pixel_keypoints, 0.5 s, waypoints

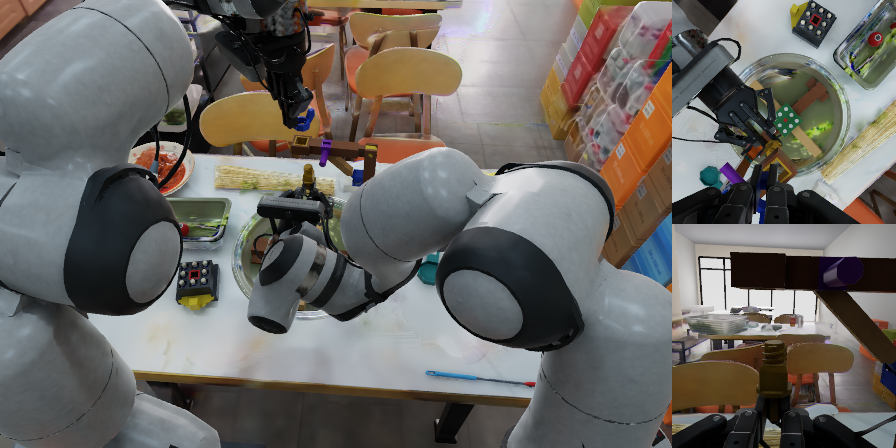R -59 -85 965, 16 -73 66, 99 11 -12, 15. L -85 -195 822, 1 67 74, -59 -60 54, 9. Camera 952, 0 -63 -78

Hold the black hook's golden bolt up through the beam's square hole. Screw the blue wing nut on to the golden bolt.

R458491492464429488473431491 L448251498452338496457346502
